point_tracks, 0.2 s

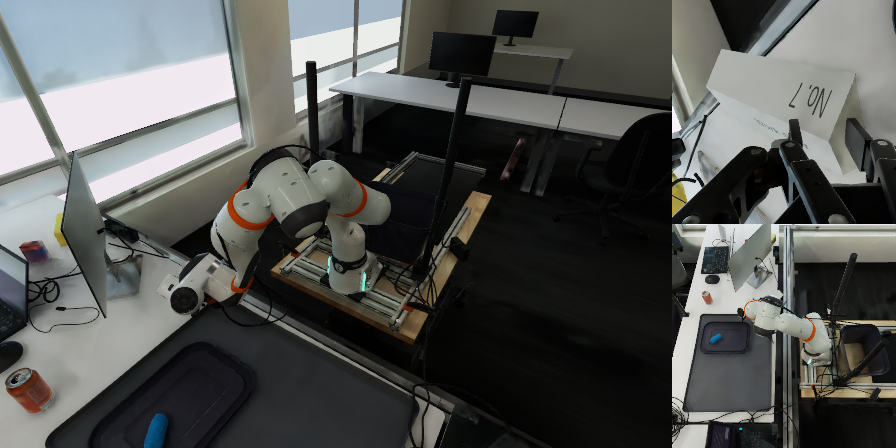R -500 246 1245, -30 15 94, 25 97 -7, 38. Camera 951, 0 -82 -58
0: (190.3, 295.9, 1.132)
1: (191.4, 286.3, 1.247)
2: (195.1, 302.4, 1.243)

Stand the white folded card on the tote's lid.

0: (189.1, 294.6, 1.140)
1: (190.4, 283.6, 1.254)
2: (194.2, 299.7, 1.253)
